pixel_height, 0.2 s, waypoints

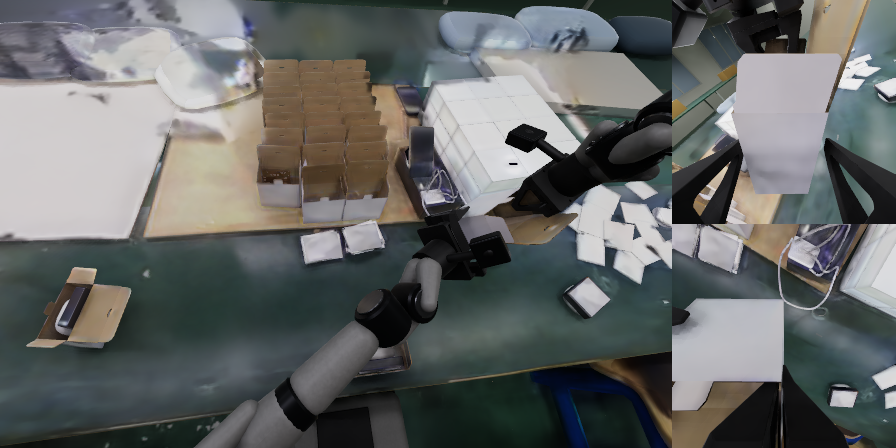R 376 411 292, -10 99 14, 82 0 58, 2. L 292 441 252, 78 10 62, 51 45 -73, 76. Camera 694, 8 87 49, 100 -10 0

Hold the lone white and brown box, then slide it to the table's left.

R519205283500500500498 L481224258502501499499
